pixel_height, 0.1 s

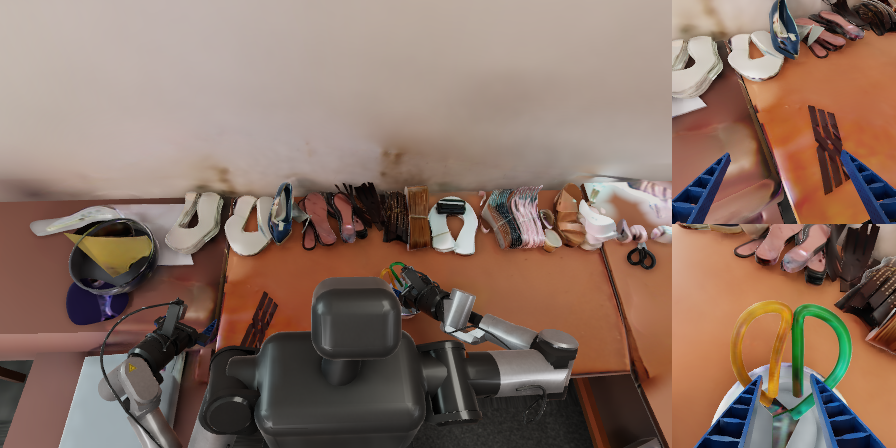R 199 1263 534, -44 67 59, 75 -9 66, 44. L -419 1153 390, 31 58 76, 93 -2 -36, 101. Camera 1372, -1 85 52, 100 1 0

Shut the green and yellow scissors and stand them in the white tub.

R403286119500500500499
